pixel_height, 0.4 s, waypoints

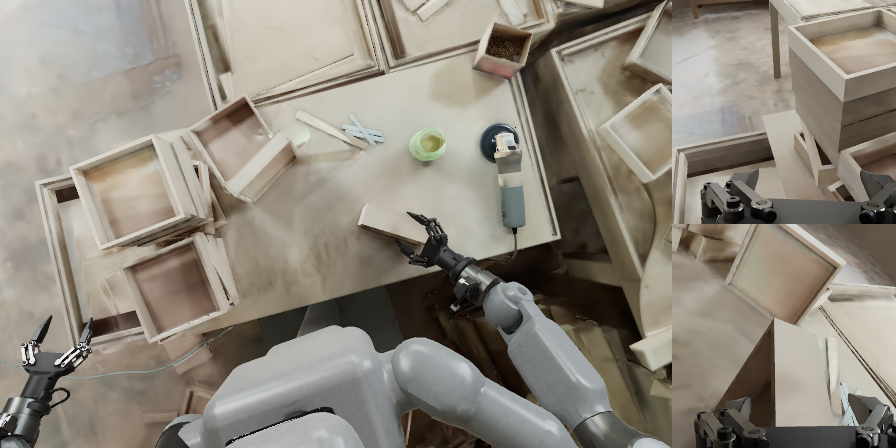R 169 1009 25, -64 54 54, 28 -50 82, 84. L -580 895 -179, 4 57 82, 100 0 -5, 89. Camera 1215, 0 100 3, 100 0 0

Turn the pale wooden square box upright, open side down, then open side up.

R403225191447497515501
